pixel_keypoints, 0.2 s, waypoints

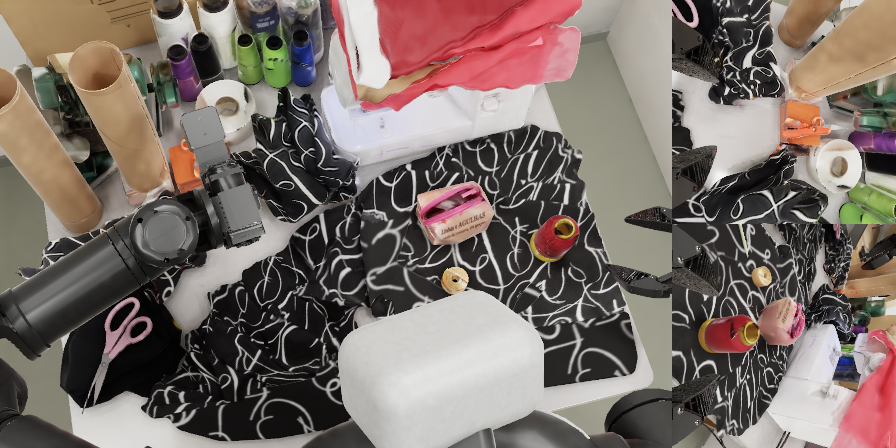R 419 28 1253, -78 -21 58, 46 -83 32, 78. L -180 -15 1226, -24 1 97, 92 -31 23, 64. Camera 1305, 0 -36 -93

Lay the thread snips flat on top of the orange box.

done
